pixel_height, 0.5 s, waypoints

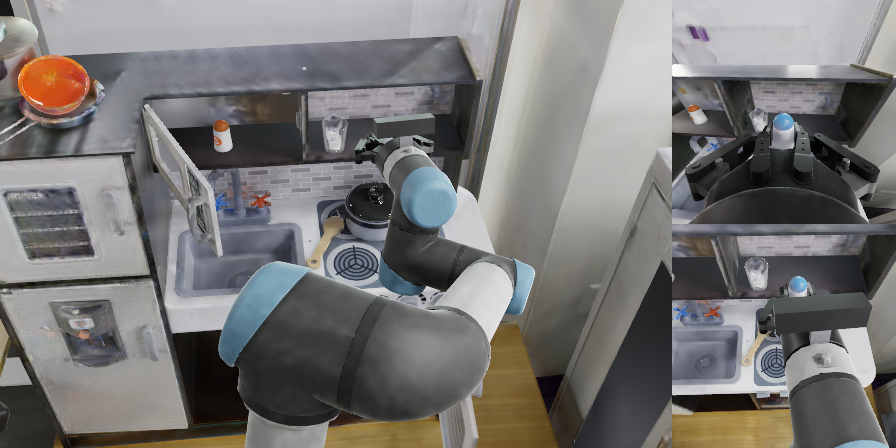R 92 795 1020, -16 34 92, 98 0 17, 30. Camera 1354, 1 70 71, 100 -1 0

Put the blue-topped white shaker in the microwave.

R336137552500500500470
